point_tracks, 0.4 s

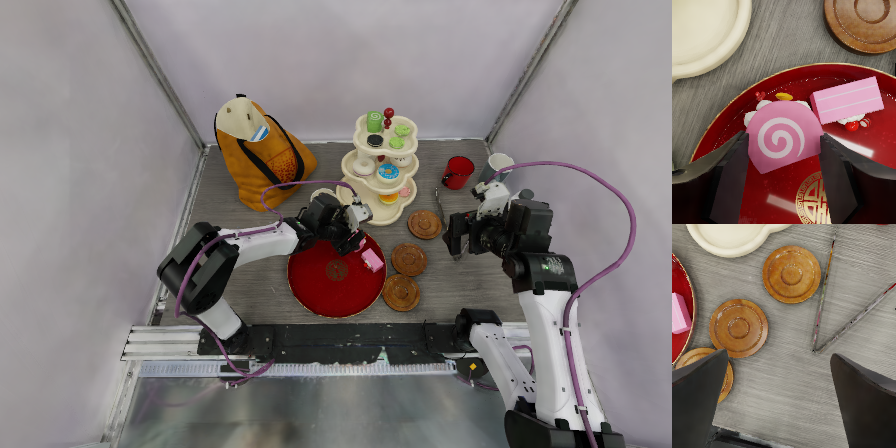R 312 20 709, -20 -36 91, 96 -24 11, 82. L 55 42 866, 76 5 65, 37 80 -48, 54. Camera 854, -2 -50 -87
0: (497.1, 254.4, 0.600)
1: (443.6, 237.3, 0.704)
2: (481.5, 227.2, 0.715)
10: (322.8, 237.3, 0.787)
11: (359.2, 248.3, 0.848)
12: (349.4, 228.0, 0.883)

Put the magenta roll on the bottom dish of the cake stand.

0: (497.1, 254.3, 0.600)
1: (443.4, 237.4, 0.704)
2: (481.6, 227.2, 0.715)
10: (321.6, 234.7, 0.774)
11: (357.9, 244.5, 0.837)
12: (349.6, 227.2, 0.867)
